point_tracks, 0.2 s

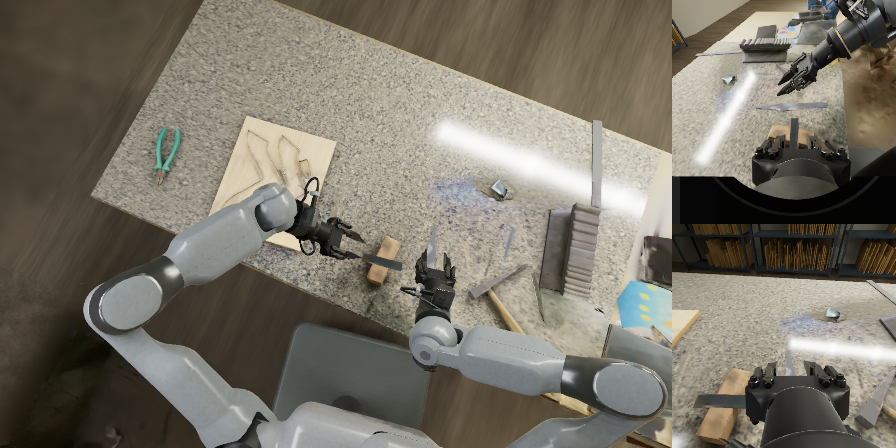R 250 75 1305, 16 -54 82, 98 21 -5, 48. L 59 62 1261, 69 32 65, -22 95 -23, 39. Camera 1372, 0 -24 -97
0: (435.3, 284.2, 1.206)
1: (422.0, 250.9, 1.307)
2: (448.4, 256.6, 1.304)
10: (325.5, 234.2, 1.184)
11: (357.7, 260.9, 1.255)
12: (362.7, 237.8, 1.268)

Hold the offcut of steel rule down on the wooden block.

0: (435.7, 284.0, 1.202)
1: (422.2, 250.6, 1.302)
2: (449.0, 256.4, 1.299)
10: (325.4, 234.4, 1.184)
11: (357.7, 261.3, 1.254)
12: (362.8, 237.7, 1.268)
